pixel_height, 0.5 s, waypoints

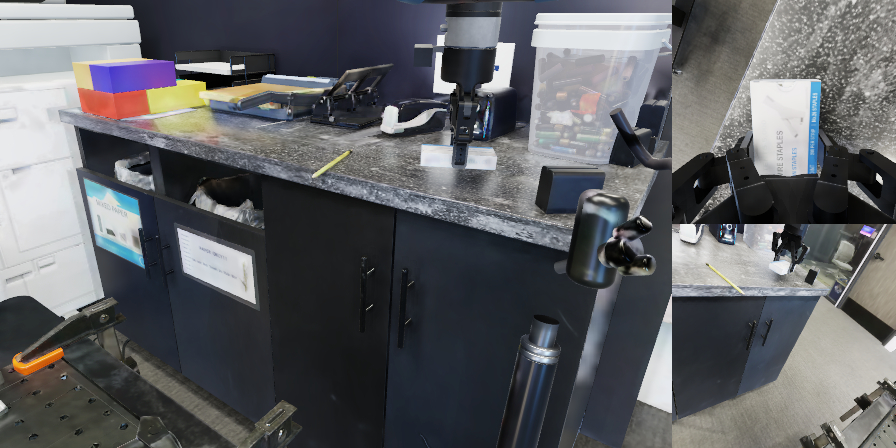R 191 195 726, 0 100 0, 16 0 99, 51. Camera 248, 0 40 92, 100 0 0

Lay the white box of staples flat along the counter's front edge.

R428162027500556499460
